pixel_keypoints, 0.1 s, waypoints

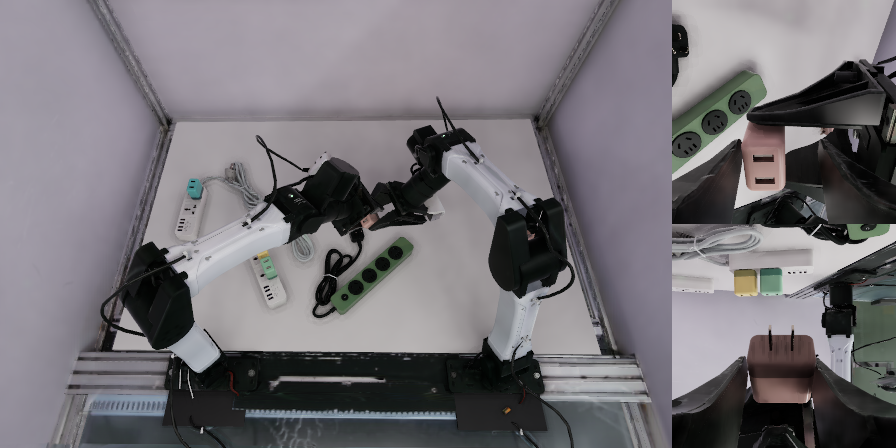R 83 -13 889, -58 57 58, 33 81 -48, 41. L 68 -24 876, 47 -15 87, 69 -55 -47, 49. Camera 945, -3 -49 -87

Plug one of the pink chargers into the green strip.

R575439500536486489539496511 L506501510541479512521503507
